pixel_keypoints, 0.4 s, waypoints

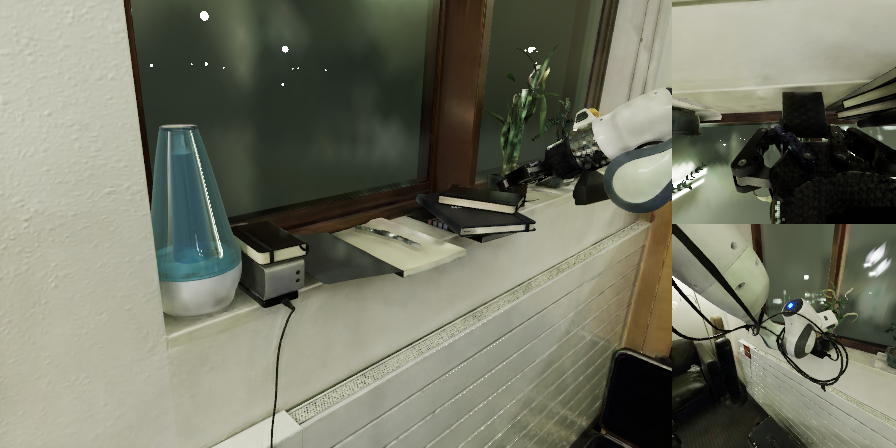R 379 -84 987, -52 33 79, -79 15 -59, 62. Camera 278, 0 -95 -31

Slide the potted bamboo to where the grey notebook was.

R720407506675439493664442516
